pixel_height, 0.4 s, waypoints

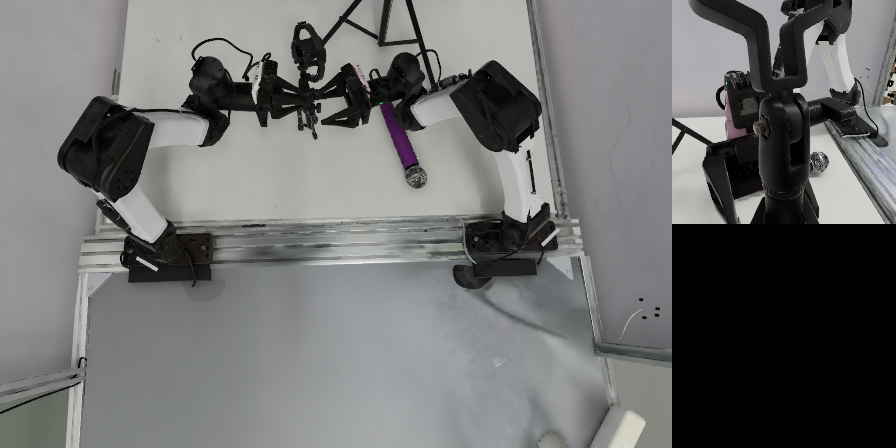R -32 817 437, -94 -5 -33, 33 -4 -94, 58. L -67 770 432, 100 1 -4, -4 -1 -100, 17. Camera 990, 0 98 22, 100 0 0

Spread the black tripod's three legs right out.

R335117151500535493491 L304099220500497500483
